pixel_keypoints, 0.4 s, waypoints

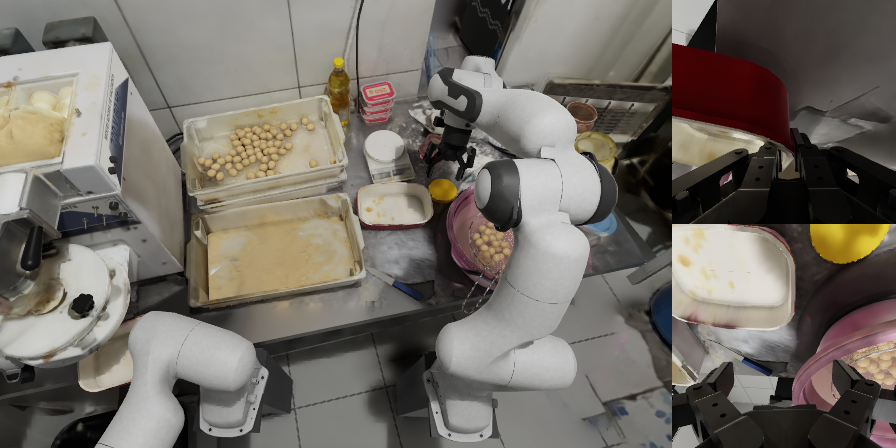R 320 -140 1126, -15 86 49, 98 7 17, 85. L -647 303 1023, 67 2 74, -57 -62 53, 9. Camera 1116, -1 -48 -88

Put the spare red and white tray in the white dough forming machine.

R619371502591428503621432501 L207674506258650508261658513
